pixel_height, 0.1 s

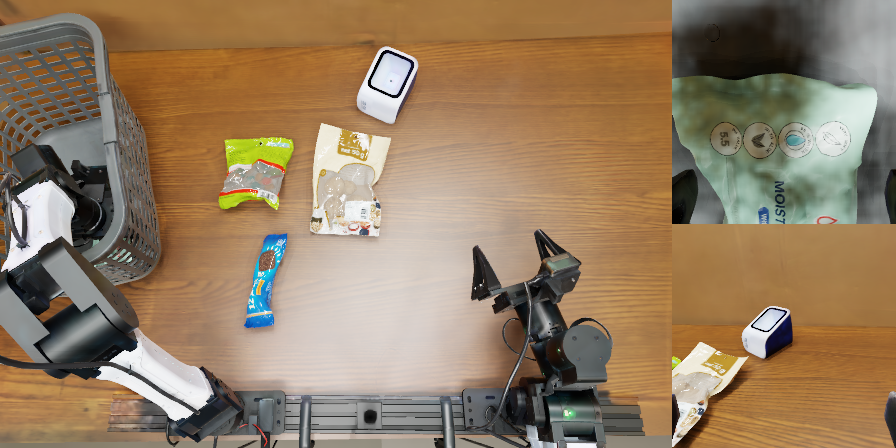R 240 718 210, -28 3 96, 96 10 27, 102. L -455 849 288, -13 98 13, 99 11 13, 89. Camera 904, -3 95 33, 100 3 0

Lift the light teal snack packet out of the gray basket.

R509245186 L112232040497502498499
